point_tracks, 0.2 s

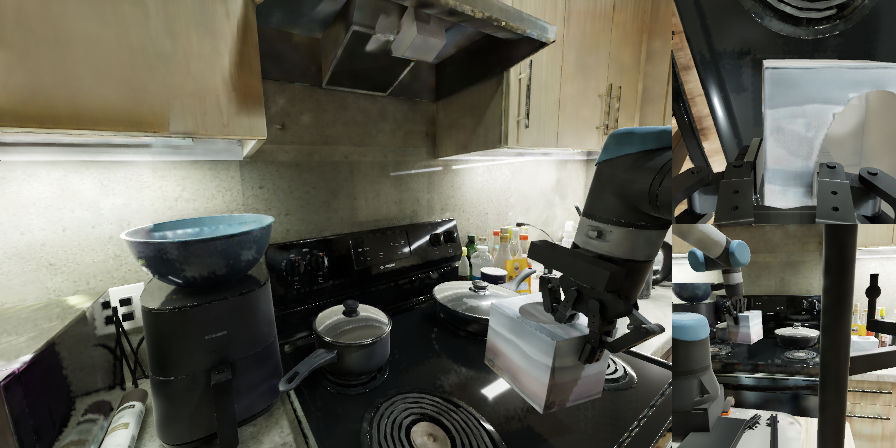R 361 179 377, 1 95 32, -23 -31 92, 28. Camera 417, -6 -99 -14
0: (602.1, 272.2, 0.339)
1: (594.8, 355.4, 0.355)
2: (559.0, 331.6, 0.400)

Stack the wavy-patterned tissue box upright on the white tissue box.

0: (609.3, 232.7, 0.352)
1: (601.7, 314.6, 0.369)
2: (566.4, 295.8, 0.413)
